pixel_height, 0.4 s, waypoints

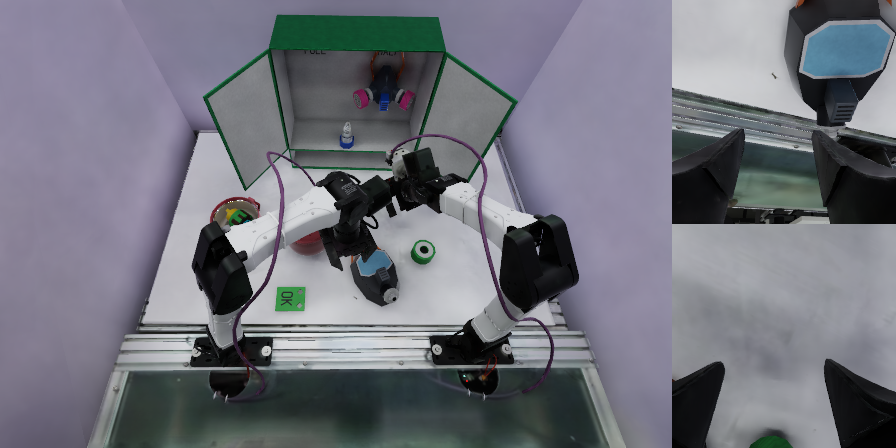R 185 758 502, -20 79 57, 90 -8 43, 81. L 36 701 295, 2 100 6, 93 -4 36, 57. Camera 850, 0 87 49, 100 0 0

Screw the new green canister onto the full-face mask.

R424233105447490477501 L362264153494502502501
